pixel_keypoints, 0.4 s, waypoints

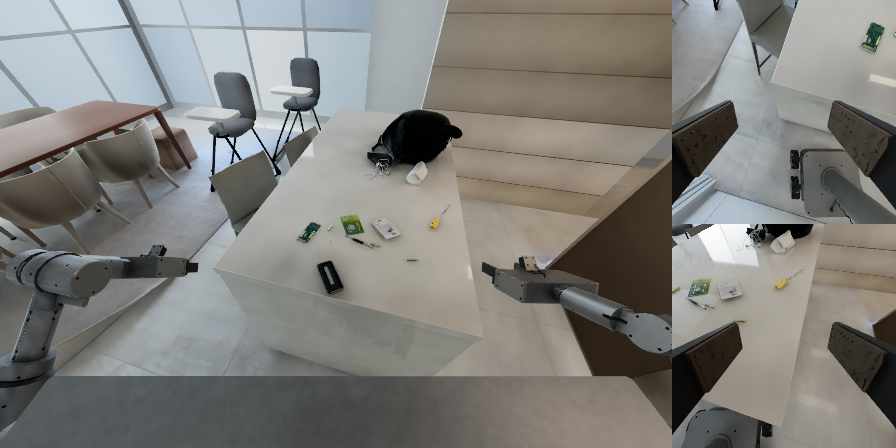R 447 119 612, 1 -11 99, 100 1 -1, 78. L -431 120 621, 2 19 98, 100 -2 -1, 78. Base. Camera 718, 0 -71 -70

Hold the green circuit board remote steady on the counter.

R704591500647567500683567500 L306565500 B511517492
